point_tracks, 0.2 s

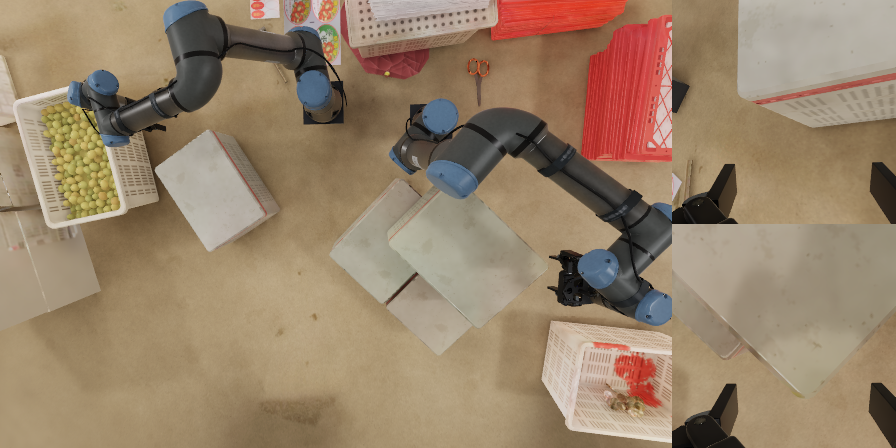R 635 141 1061, -14 -12 98, -2 -99 -13, 87. L -627 -388 1372, 66 9 75, -71 39 58, 88. Camera 1617, -11 13 -99
0: (584.1, 283.4, 0.943)
1: (550.0, 289.3, 1.068)
2: (552.0, 254.1, 1.055)
10: (138.2, 112.2, 1.282)
11: (165.5, 130.0, 1.403)
12: (178.2, 114.3, 1.341)

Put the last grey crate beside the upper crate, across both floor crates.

0: (584.1, 283.3, 0.944)
1: (550.0, 289.4, 1.068)
2: (552.0, 254.0, 1.055)
10: (143.3, 112.2, 1.305)
11: (170.1, 130.1, 1.424)
12: (182.5, 114.6, 1.361)
